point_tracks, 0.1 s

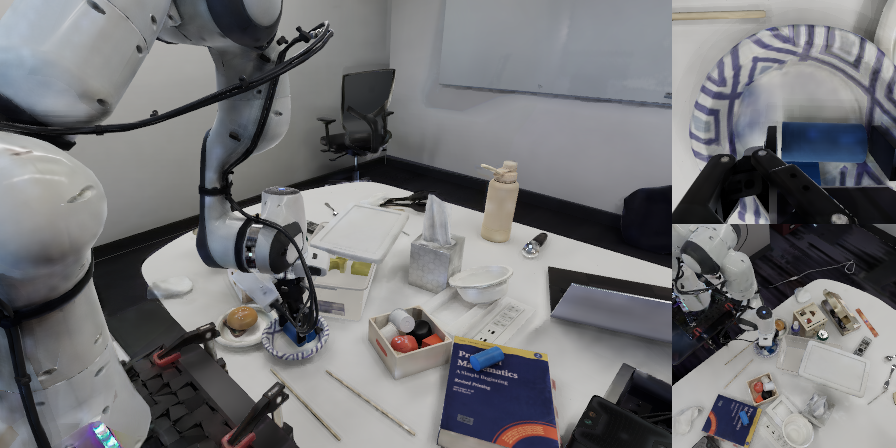R -99 244 918, 1 90 43, -63 -33 70, 69. Camera 649, -2 -90 -44
0: (289.3, 287.7, 0.866)
1: (303.7, 342.2, 0.887)
2: (281.8, 321.8, 0.949)

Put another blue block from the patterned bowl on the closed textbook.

0: (289.1, 287.7, 0.866)
1: (298.8, 337.5, 0.900)
2: (286.8, 326.2, 0.935)
